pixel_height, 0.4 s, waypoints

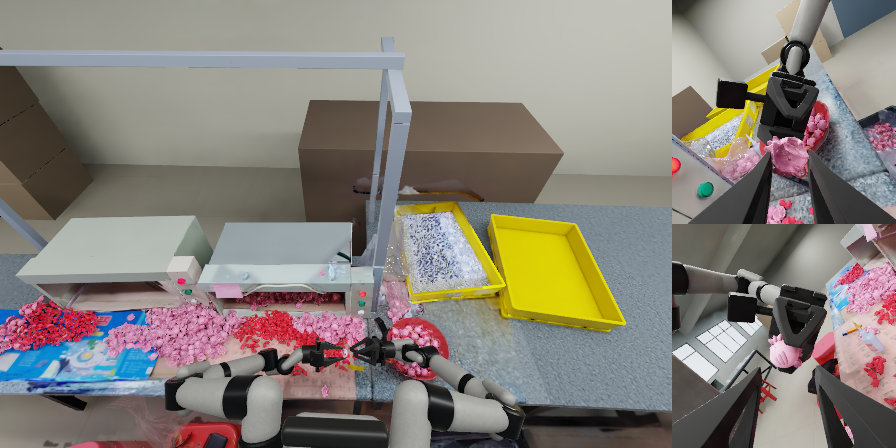R 56 1045 410, -98 -17 -13, -21 70 69, 43. L 12 1042 404, 100 6 5, 1 51 -86, 28. Camera 1255, -1 72 70, 100 1 0

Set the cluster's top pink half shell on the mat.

R346352218502486497501 L342353214500500500495
